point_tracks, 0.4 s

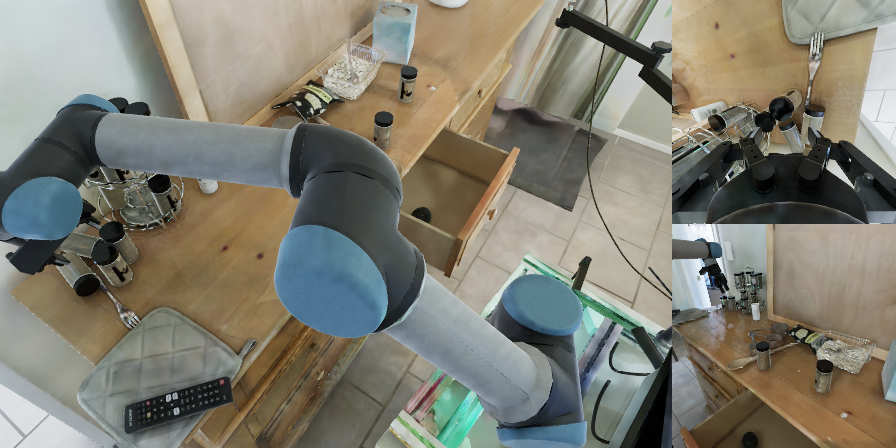R -455 31 801, 10 28 96, -60 78 -17, 72. Camera 1054, 0 -62 -78
0: (27.4, 222.5, 0.687)
1: (96.1, 221.2, 0.809)
2: (60.0, 262.3, 0.794)

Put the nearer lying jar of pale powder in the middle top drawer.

0: (4.9, 262.0, 0.701)
1: (74.5, 250.5, 0.824)
2: (40.7, 292.2, 0.812)
